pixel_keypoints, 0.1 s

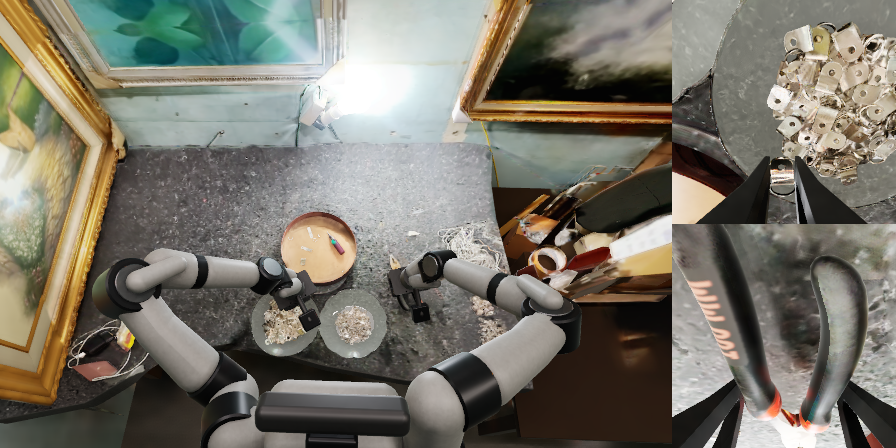R 186 163 1190, -5 27 96, -97 20 -11, 56. L -105 204 1146, 1 48 88, -87 43 -23, 15. Camera 1160, 0 -48 -88

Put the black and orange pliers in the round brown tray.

R577577499578584498557591500 L456590501458617502464611499
